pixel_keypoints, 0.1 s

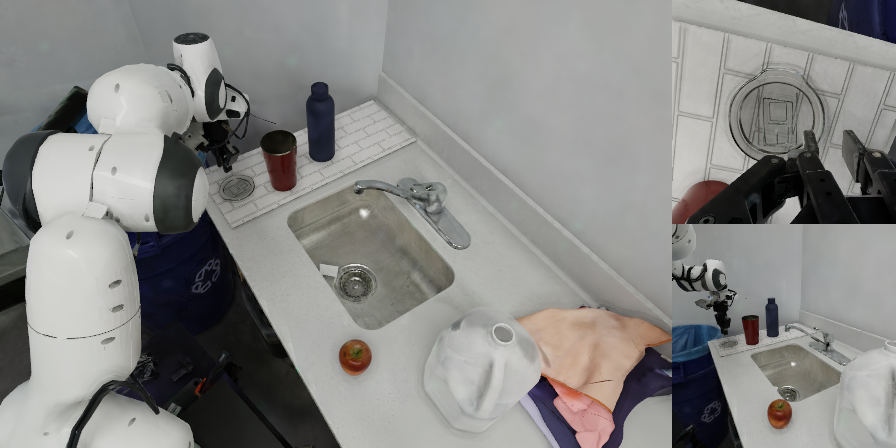R -285 -151 1133, -1 62 79, -72 -55 42, 25. Camera 874, 0 -61 -79

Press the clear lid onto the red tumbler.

R381361506394421507386411504
